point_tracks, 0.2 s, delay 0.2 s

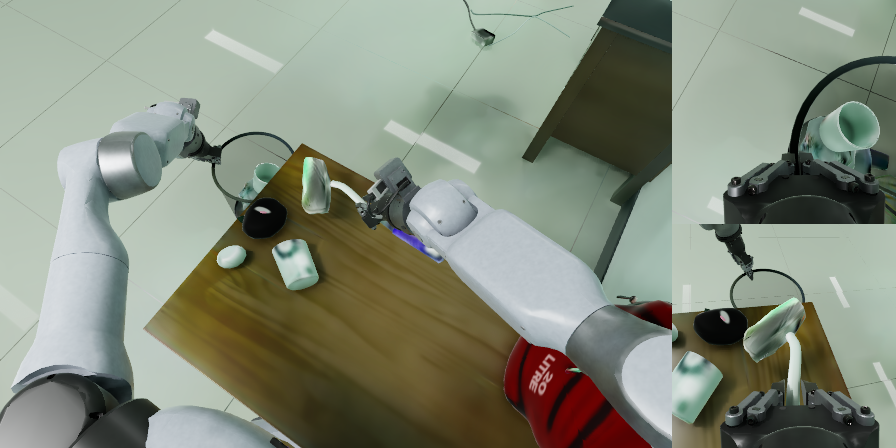R 51 -44 923, -34 -11 93, 72 -67 18, 19. L -327 -171 1275, 11 15 98, 99 11 -13, 5. Camera 980, 0 -46 -89
0: (387.8, 206.9, 0.811)
1: (354.4, 208.6, 0.919)
2: (368.2, 195.8, 0.926)
10: (201.4, 149.5, 1.157)
11: (223.0, 163.2, 1.273)
12: (214.6, 162.4, 1.276)

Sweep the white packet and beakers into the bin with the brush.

0: (394.1, 213.6, 0.760)
1: (363.7, 216.4, 0.872)
2: (368.6, 207.3, 0.874)
10: (201.3, 149.5, 1.157)
11: (222.2, 163.1, 1.273)
12: (215.4, 162.4, 1.276)
